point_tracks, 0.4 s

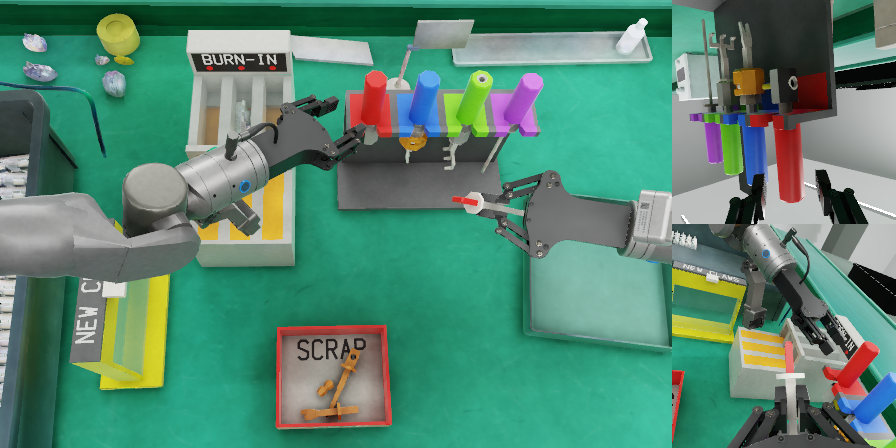R 157 -19 605, -97 -17 19, 17 -99 -3, 8. L 8 -125 687, 69 -44 57, -66 -70 27, 42. Camera 838, 2 -38 -93
0: (606.7, 224.9, 0.582)
1: (483.3, 218.6, 0.606)
2: (487.9, 192.5, 0.605)
10: (265.3, 156.8, 0.619)
11: (325.4, 102.5, 0.695)
12: (359.8, 136.3, 0.679)

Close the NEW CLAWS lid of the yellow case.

0: (607.0, 224.7, 0.582)
1: (484.2, 214.9, 0.606)
2: (487.5, 196.0, 0.605)
10: (287.5, 144.5, 0.641)
11: (344.2, 92.9, 0.716)
12: (377.9, 125.7, 0.700)
